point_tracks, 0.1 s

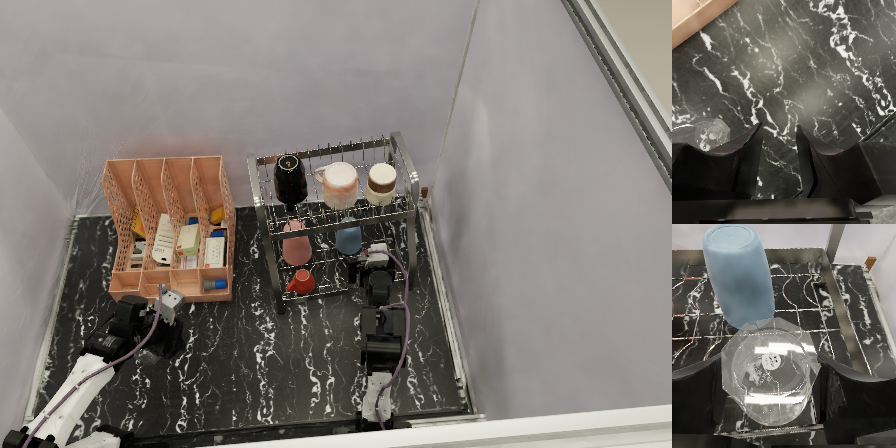R 91 105 1532, -11 -71 69, 99 -9 6, 73. L -394 289 1342, 45 1 89, 83 37 -42, 33. Camera 1419, 0 -57 -82
0: (374.7, 294.8, 1.449)
1: (351.6, 262.5, 1.529)
2: (384.1, 259.3, 1.535)
10: (140.4, 349.6, 1.235)
11: (185.1, 345.1, 1.331)
12: (170.2, 335.3, 1.353)

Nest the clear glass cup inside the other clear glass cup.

0: (373.6, 291.2, 1.440)
1: (357.6, 254.5, 1.508)
2: (376.2, 252.9, 1.512)
10: (145.3, 351.1, 1.234)
11: (192.7, 342.9, 1.323)
12: (178.0, 333.3, 1.348)
